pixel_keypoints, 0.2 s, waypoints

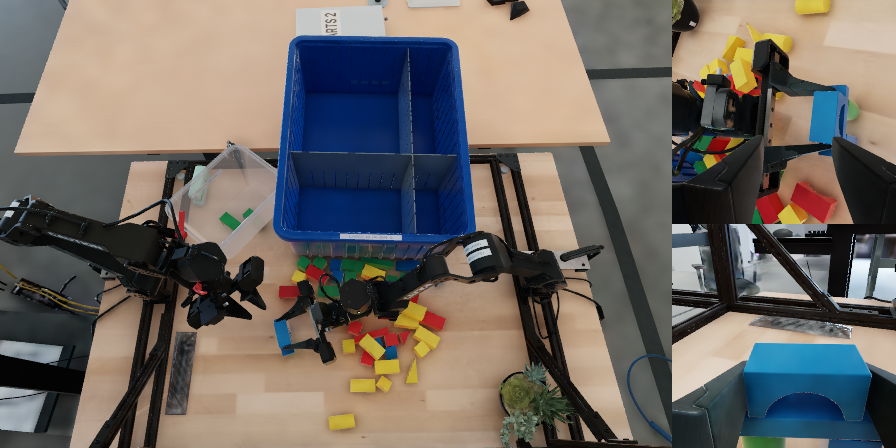R -112 243 940, -94 35 -3, -33 -85 40, 55. L -163 170 840, 64 56 52, -76 55 34, 37. Camera 1037, -1 -42 -91

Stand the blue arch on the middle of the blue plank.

R500634500453676508447650493 L370583500410637499427618501
